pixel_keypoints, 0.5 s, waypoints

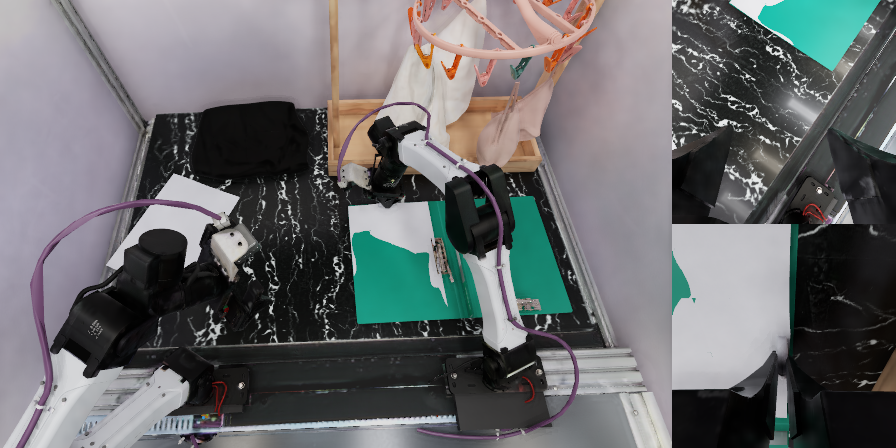R 130 -56 1025, -23 49 84, -6 -87 49, 8. L -146 95 683, 66 -17 73, 61 69 -39, 91. Camera 899, -1 -48 -88

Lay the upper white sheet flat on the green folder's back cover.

R571427495553473498552463494 L351614500434621498399545501
